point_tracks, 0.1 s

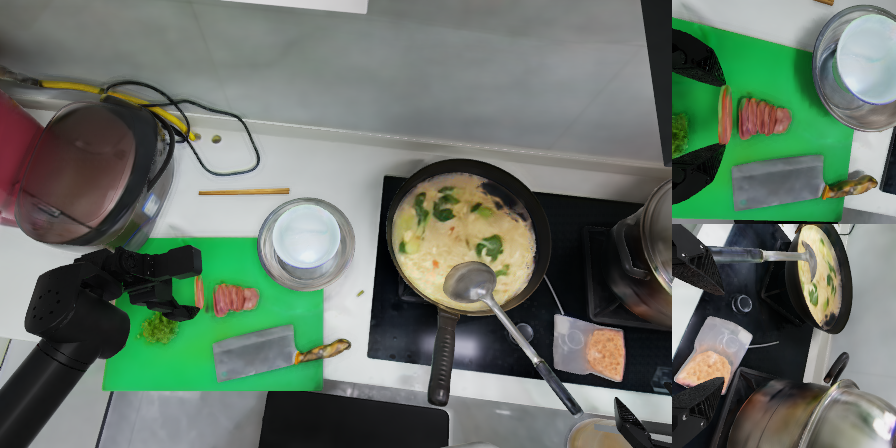R 527 286 781, -22 -53 82, 97 -24 10, 92. L -289 140 921, 30 28 91, 16 93 -34, 67. Camera 1021, 0 -34 -94
0: (697.2, 452.5, 0.683)
1: (607.9, 396.2, 0.775)
2: (665.4, 378.7, 0.787)
10: (157.6, 282.4, 0.811)
11: (197.3, 312.8, 0.906)
12: (195.2, 271.3, 0.935)

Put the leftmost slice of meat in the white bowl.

10: (156.6, 281.5, 0.806)
11: (196.5, 310.7, 0.902)
12: (194.5, 271.3, 0.929)
